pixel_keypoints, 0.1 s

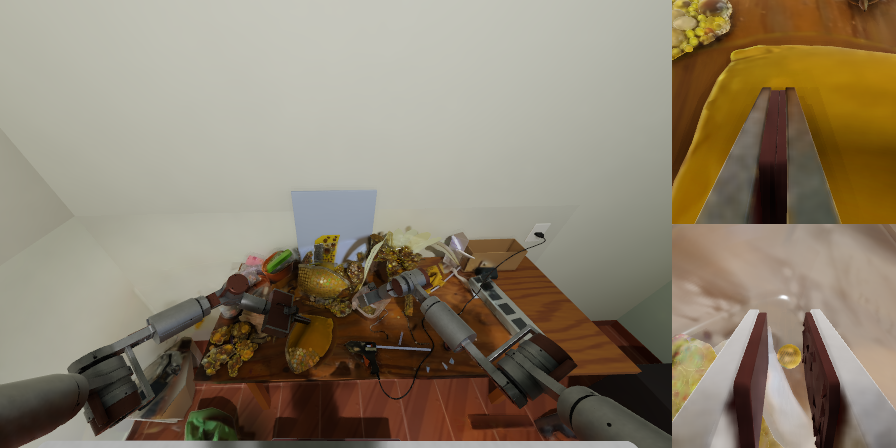R 147 322 988, -18 42 89, 92 -24 30, 13. L -113 371 871, 83 44 36, 2 61 -79, 0. Base. Camera 876, 0 -80 -61

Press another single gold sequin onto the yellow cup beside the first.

R544609494529613497538608501 L442631500469648500471641500 B500500500
